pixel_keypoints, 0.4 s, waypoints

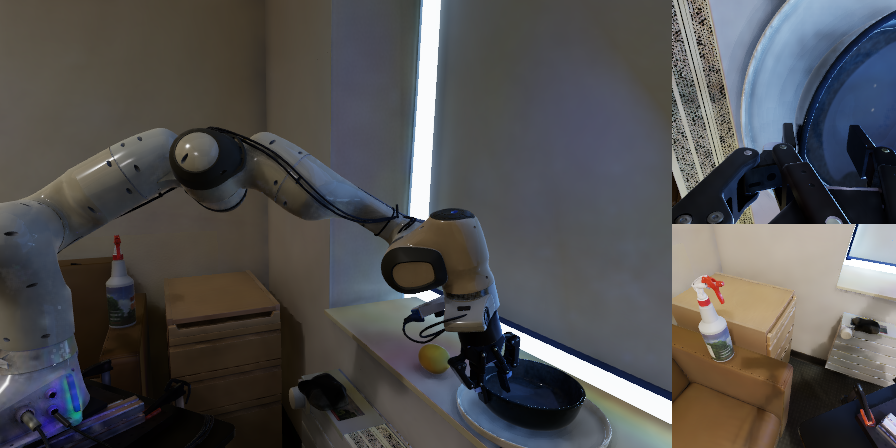R 289 306 751, 30 93 21, 92 -34 20, 45. Camera 516, 0 -99 -14

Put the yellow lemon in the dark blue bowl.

R631596474622703469670668481
